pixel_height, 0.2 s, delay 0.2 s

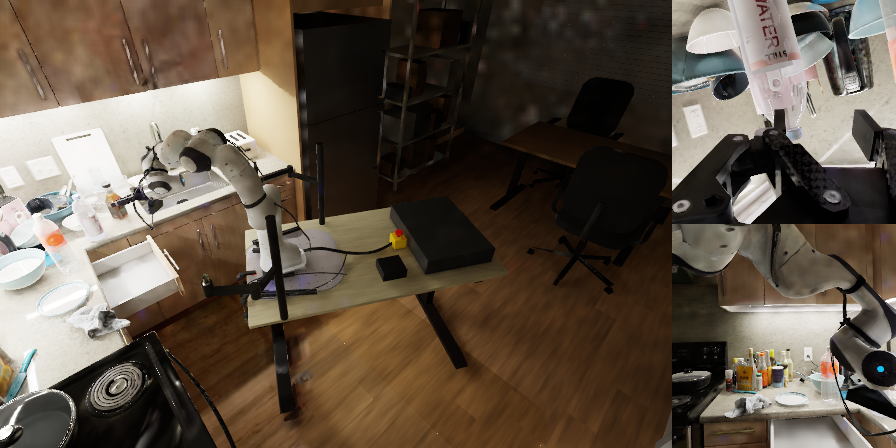R -1069 906 1383, -94 28 -18, 11 -25 -96, 54. Camera 1117, 0 60 80, 100 0 0

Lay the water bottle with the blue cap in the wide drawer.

R097194254525496525512
